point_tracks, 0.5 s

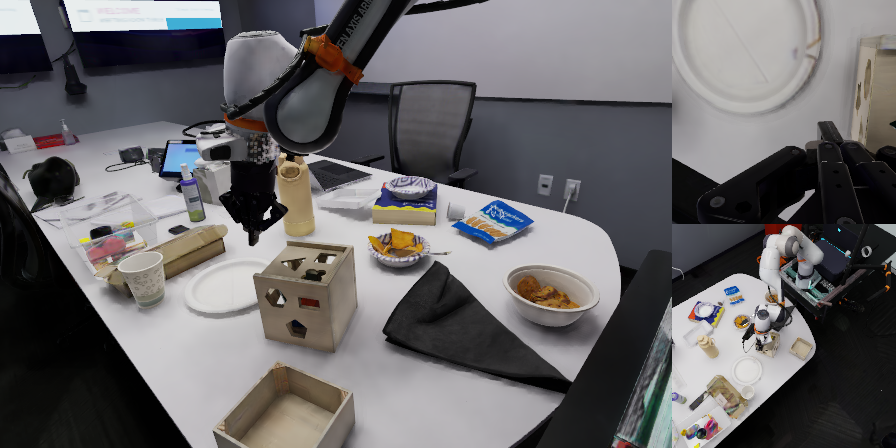R -153 27 706, -11 84 53, 93 28 -25, 0. Camera 483, -8 -90 -42
0: (253.4, 180.1, 0.643)
1: (248.9, 236.8, 0.708)
2: (258.3, 239.9, 0.703)

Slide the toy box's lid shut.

0: (257.6, 179.9, 0.642)
1: (253.7, 237.8, 0.706)
2: (263.4, 240.7, 0.700)
